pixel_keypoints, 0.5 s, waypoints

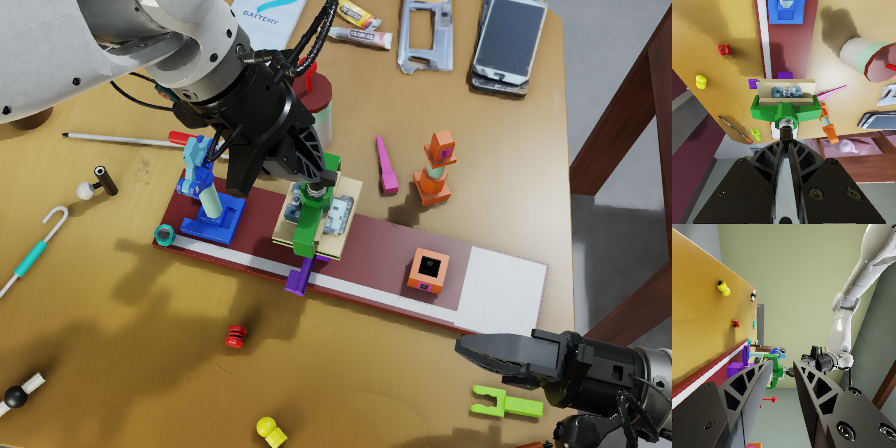R 130 111 689, -97 -23 2, 6 -33 -94, 25. L -21 -51 704, 47 47 74, 27 -88 39, 10. Camera 834, 0 -41 -91

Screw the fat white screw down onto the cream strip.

R756715500628679503641664497 L408310500483391504471448496
